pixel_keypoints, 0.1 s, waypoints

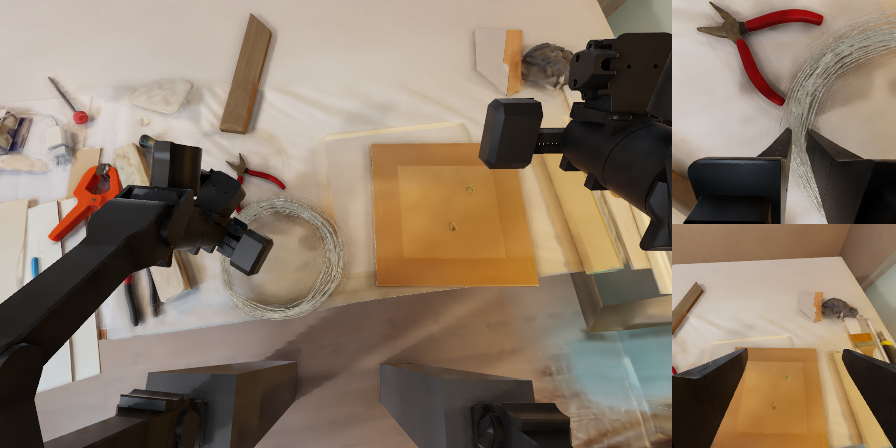R 234 -119 408, 1 -51 86, 100 -1 -1, 86. L -175 10 632, 18 3 98, 86 49 -17, 10. Camera 626, 0 -33 -95

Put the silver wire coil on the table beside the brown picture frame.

R783394499662339499762337499 L360507505403514506394505503
